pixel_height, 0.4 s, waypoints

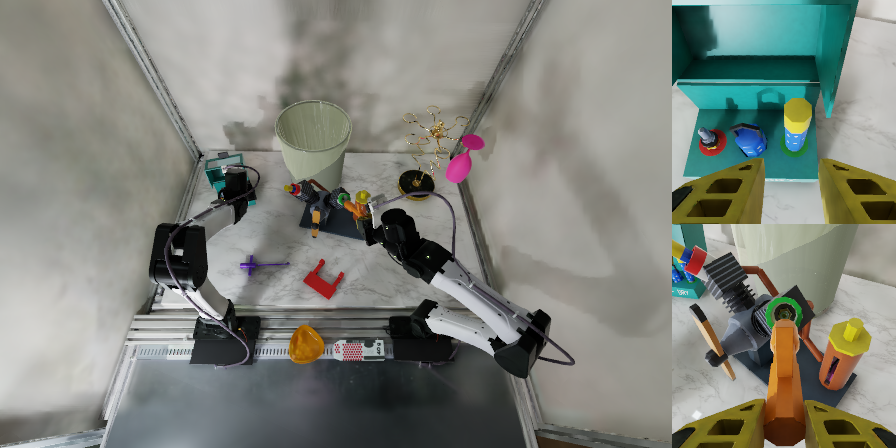R 101 692 432, -42 47 78, 88 2 47, 18. L -325 816 635, -25 57 78, 95 1 30, 27. Camera 952, 2 86 51, 100 -2 0

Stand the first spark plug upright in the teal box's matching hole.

R364215272502500502482 L241187136500500500501
